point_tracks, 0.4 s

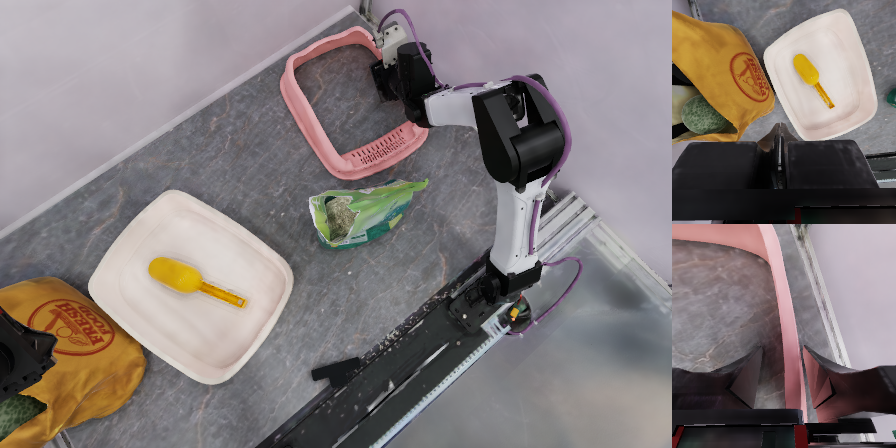R 137 -366 907, -23 -67 71, 89 -43 -11, 55. L -365 142 452, -32 -25 91, 86 -48 16, 0. Camera 801, 0 -27 -96
0: (408.8, 97.6, 0.822)
1: (377.1, 84.5, 0.911)
2: (404.5, 70.2, 0.903)
10: (-11.8, 407.9, 0.342)
11: (50.1, 334.4, 0.454)
12: (34.1, 343.0, 0.450)

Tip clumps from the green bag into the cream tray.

0: (412.3, 83.4, 0.730)
1: (374.2, 71.8, 0.819)
2: (408.8, 56.7, 0.816)
10: (-11.6, 408.0, 0.342)
11: (50.2, 334.5, 0.454)
12: (34.3, 343.1, 0.450)
